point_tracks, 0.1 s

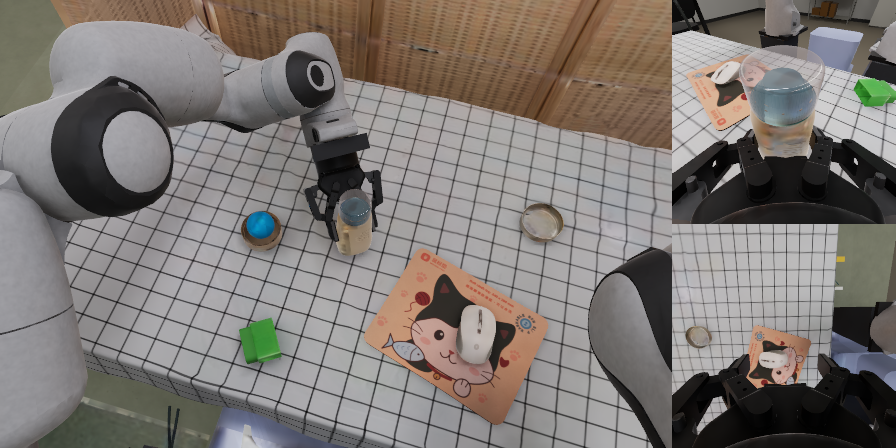R 332 128 599, 1 45 89, -30 85 -43, 85. L 30 8 893, 24 96 15, -96 26 -13, 58. Camera 860, 0 -46 -89
0: (676.2, 300.1, 0.492)
1: (619.0, 291.9, 0.621)
2: (613.6, 375.7, 0.576)
10: (336.8, 162.0, 0.876)
11: (332.0, 234.2, 0.888)
12: (373.8, 222.8, 0.898)

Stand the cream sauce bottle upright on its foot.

0: (676.1, 299.9, 0.492)
1: (619.0, 292.1, 0.621)
2: (613.6, 375.6, 0.576)
10: (336.1, 161.7, 0.874)
11: (341.9, 231.2, 0.889)
12: (362.7, 225.5, 0.894)
